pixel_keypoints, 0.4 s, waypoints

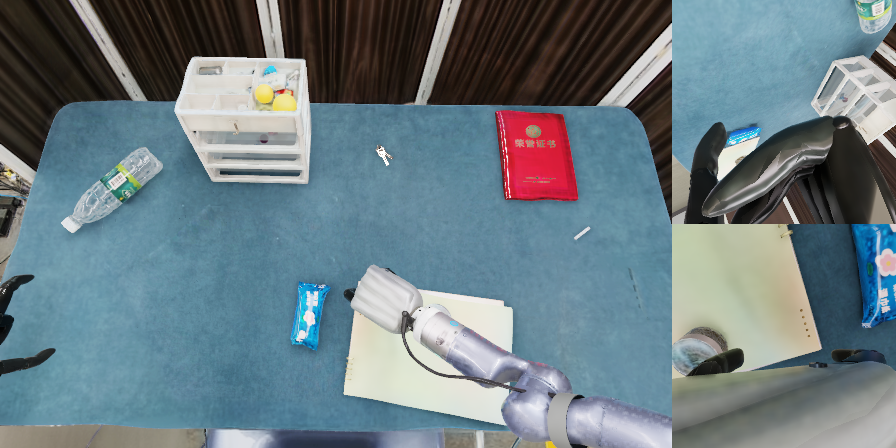R 78 139 775, 3 27 96, -89 -44 15, 80, tips -5 81 130, -13 145 142, -18 79 85, -37 77 79, -49 76 65. L -439 138 638, 53 -22 82, -17 -97 -15, 102, tips 18 68 139, 24 157 142, 28 79 84, 40 79 69, 58 77 63. Camera 862, 0 -36 -93

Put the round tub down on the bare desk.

R620633510629669505580613512t500500500
